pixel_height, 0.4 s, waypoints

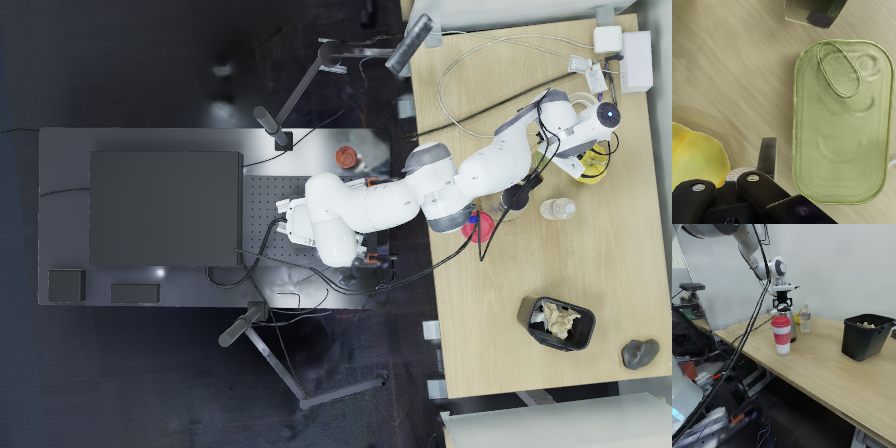R 604 1881 226, -11 98 -14, -79 0 61, 77. Camera 1997, -2 100 0, 100 2 0

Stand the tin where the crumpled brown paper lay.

R543154061500500500499
